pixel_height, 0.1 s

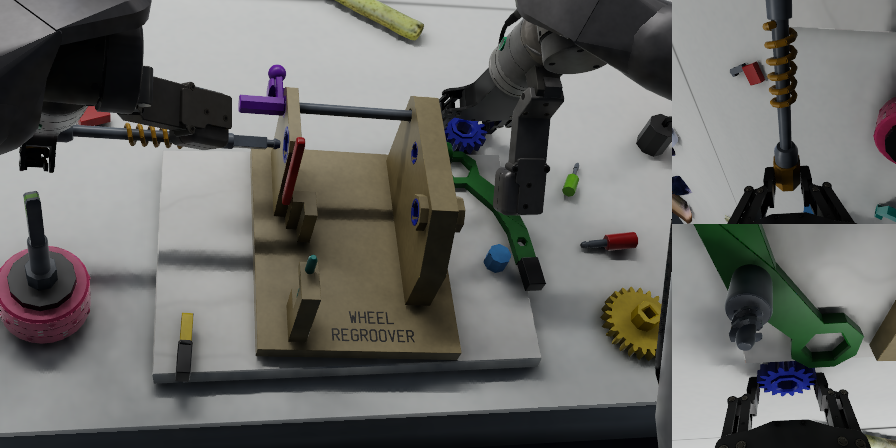R 283 730 669, -5 94 34, -99 0 -14, 52. L -134 622 506, -21 85 48, 6 50 -86, 24. Camera 750, 16 81 57, 98 -19 0

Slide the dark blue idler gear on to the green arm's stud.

R465126018499500499460 L034126128500500500476
